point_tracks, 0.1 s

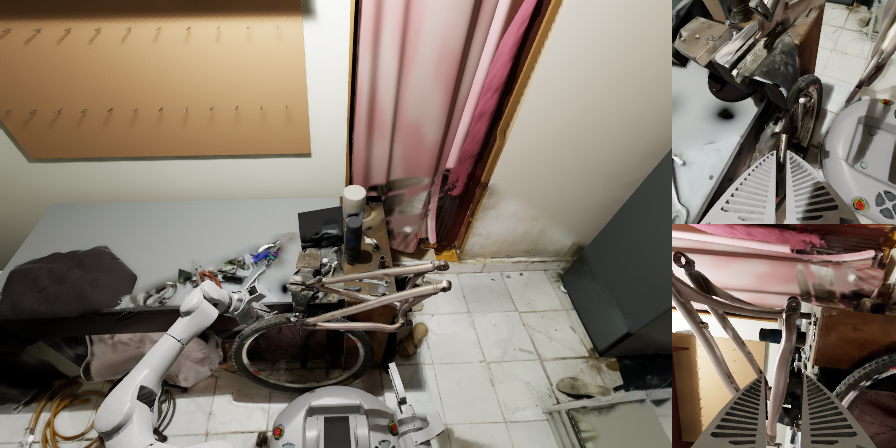R 185 476 1130, -20 -72 66, 11 66 75, 42. L -250 330 1274, 38 37 85, 47 71 -52, 9. Camera 2009, 0 -67 -74
0: (405.2, 410.3, 1.050)
1: (393.0, 367.2, 1.106)
2: (392.7, 373.8, 1.153)
10: (248.4, 308.9, 1.171)
11: (269.2, 317.4, 1.266)
12: (266.3, 310.8, 1.281)

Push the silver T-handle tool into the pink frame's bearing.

0: (405.5, 410.1, 1.049)
1: (393.2, 367.0, 1.106)
2: (393.0, 373.5, 1.152)
10: (245.7, 316.9, 1.150)
11: (267.2, 324.3, 1.246)
12: (264.7, 319.9, 1.256)
